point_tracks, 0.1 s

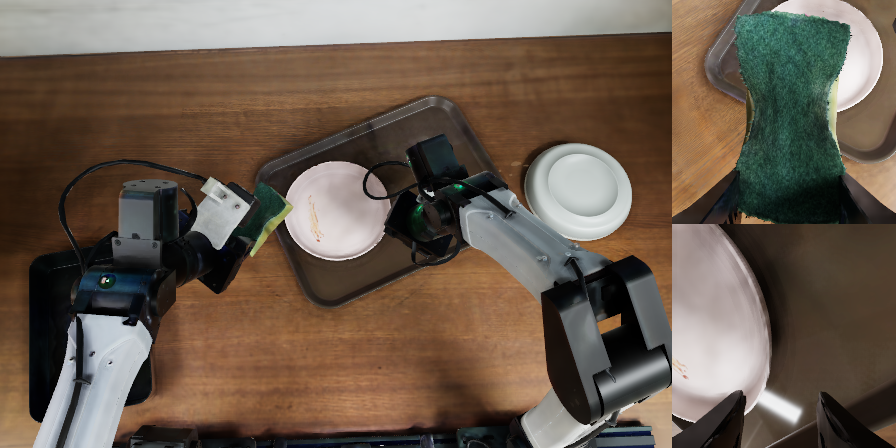R 101 15 904, -30 20 93, 85 50 17, 35. L -136 19 770, 40 -20 89, 80 55 -23, 43. Camera 916, -1 -35 -94
0: (432.1, 217.6, 0.793)
1: (383.9, 224.9, 0.900)
2: (411.9, 241.7, 0.909)
10: (182.0, 259.9, 0.662)
11: (255.4, 250.3, 0.762)
12: (220.8, 224.7, 0.777)

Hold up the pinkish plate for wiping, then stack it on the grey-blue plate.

0: (426.6, 216.3, 0.796)
1: (379.9, 220.6, 0.904)
2: (405.9, 239.6, 0.912)
10: (182.1, 259.9, 0.662)
11: (251.2, 247.0, 0.764)
12: (225.1, 227.8, 0.775)
